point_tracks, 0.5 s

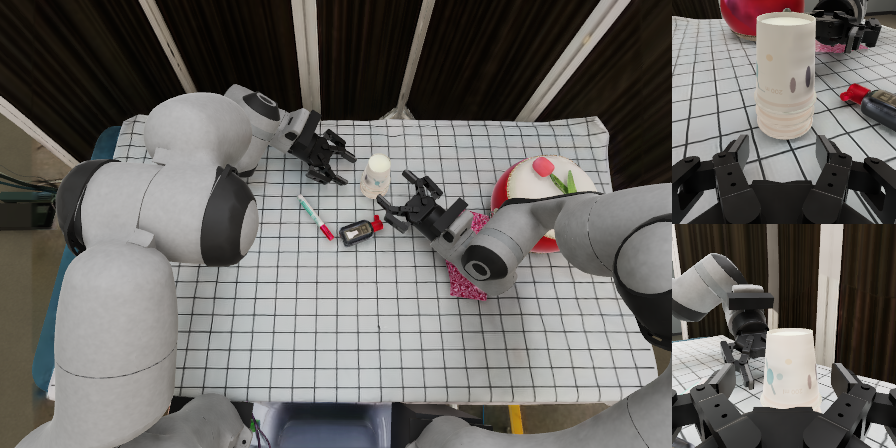R 133 -91 850, -71 -68 20, 71 -65 28, 85. L 27 -139 926, 83 45 33, -34 88 -33, 60. Camera 853, 1 -35 -94
0: (431.2, 220.1, 0.827)
1: (377.6, 199.6, 0.836)
2: (407.1, 171.9, 0.865)
10: (306.4, 145.5, 0.886)
11: (341.4, 182.9, 0.913)
12: (351.6, 157.0, 0.940)

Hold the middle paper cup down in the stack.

0: (429.9, 218.2, 0.837)
1: (377.1, 197.6, 0.847)
2: (406.8, 170.0, 0.873)
10: (306.4, 145.5, 0.886)
11: (341.4, 182.9, 0.913)
12: (351.7, 157.0, 0.940)
